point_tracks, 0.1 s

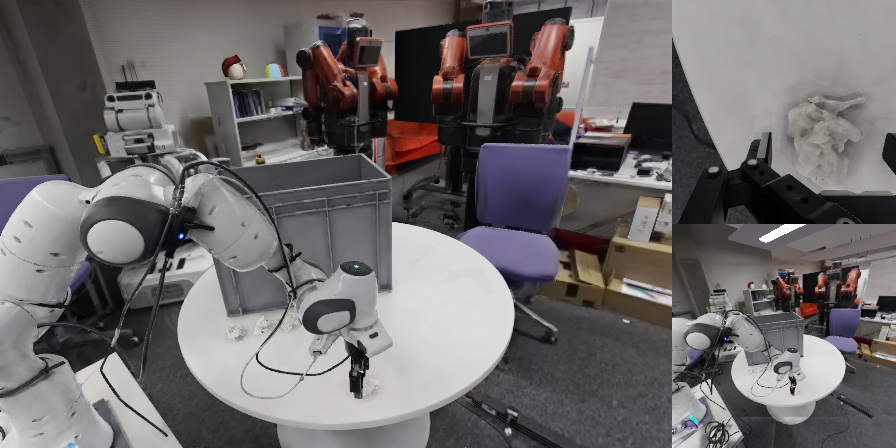R 65 400 882, 6 91 42, 26 -42 87, 84. Camera 745, -7 -91 -40
0: (360.2, 346.4, 0.832)
1: (357.4, 400.3, 0.837)
2: (365.6, 366.6, 0.927)

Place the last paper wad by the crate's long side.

0: (362.0, 349.2, 0.835)
1: (359.6, 403.5, 0.838)
2: (367.8, 370.3, 0.928)
